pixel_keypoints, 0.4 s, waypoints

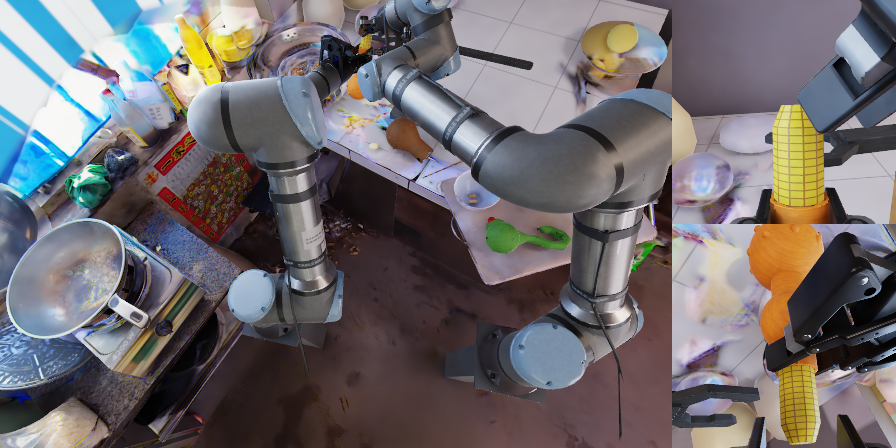R 99 -522 927, -28 -26 92, -96 11 -26, 46. L 84 -509 994, 60 -66 45, 80 52 -30, 34. Camera 973, -11 -41 -91

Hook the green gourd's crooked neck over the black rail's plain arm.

R566185484558215489537197486 L504268500531243505526239495
